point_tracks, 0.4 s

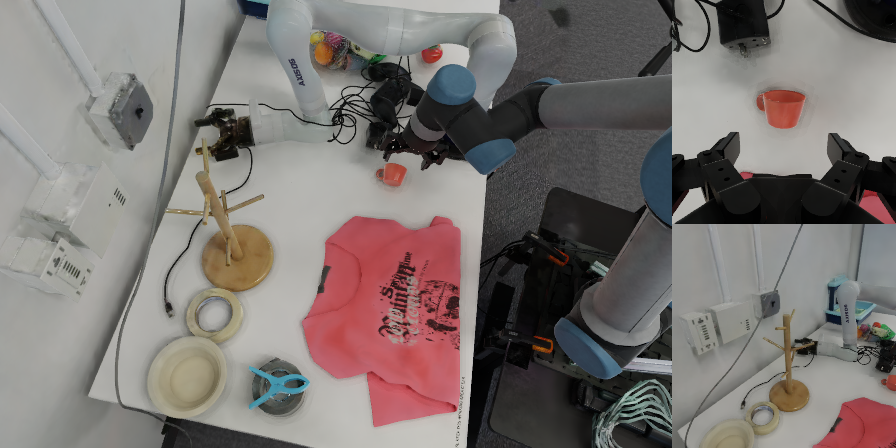R 158 -144 1090, -15 34 93, 97 23 8, 78. Camera 1026, 0 -45 -89
0: (422.4, 133.8, 0.978)
1: (384.7, 155.8, 1.086)
2: (426.0, 166.0, 1.093)

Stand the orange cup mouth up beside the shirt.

0: (417.1, 134.4, 1.023)
1: (381.8, 154.5, 1.132)
2: (421.1, 165.7, 1.138)
